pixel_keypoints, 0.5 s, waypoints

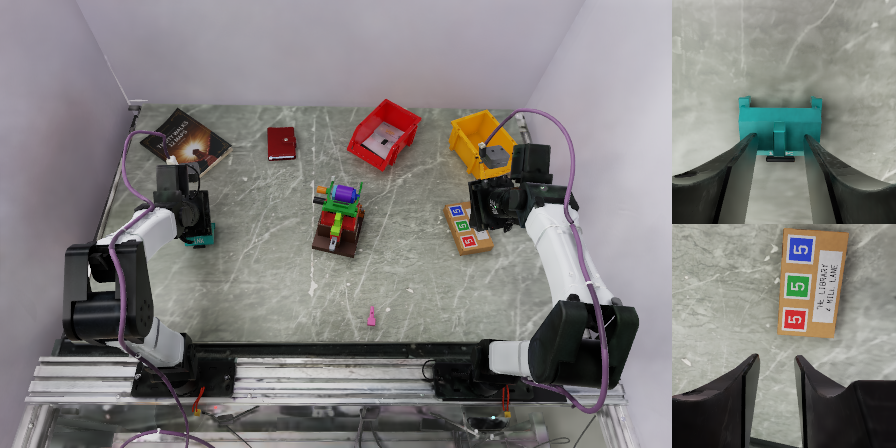R 308 -10 956, -19 -4 98, 96 -21 17, 31. L -328 8 1049, -9 -7 99, 99 -8 8, 40. Camera 953, 3 -52 -85

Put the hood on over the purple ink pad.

R674496500633496501652489499 L348511496366504495357504498
